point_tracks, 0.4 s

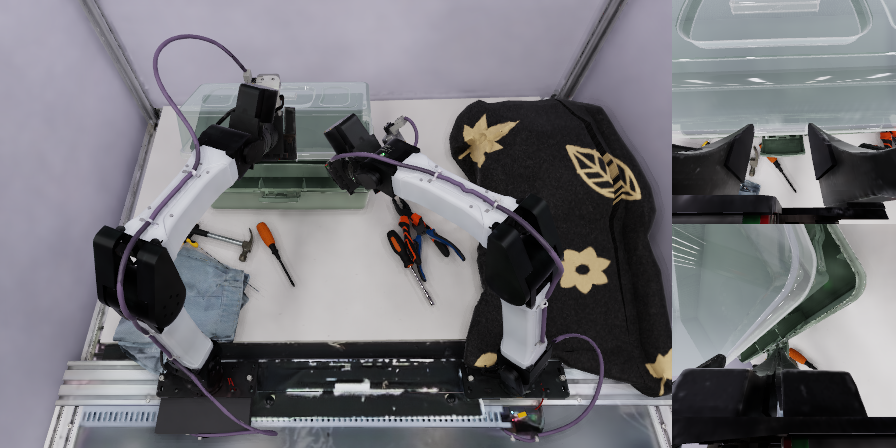R -3 -111 939, -16 -21 96, 57 77 27, 0. L -132 -163 931, 6 -33 94, 100 2 -6, 64. Camera 948, -4 -50 -86
0: (344.6, 177.9, 0.824)
1: (331.9, 167.7, 0.937)
2: (337.3, 175.3, 0.942)
10: (260.6, 157.1, 0.818)
11: (293.2, 146.5, 0.928)
12: (253.6, 146.2, 0.933)

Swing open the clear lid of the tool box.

0: (346.4, 179.0, 0.863)
1: (336.7, 173.5, 0.980)
2: (341.9, 180.9, 0.983)
10: (255.7, 149.0, 0.811)
11: (276.5, 133.4, 0.920)
12: (255.9, 133.9, 0.921)
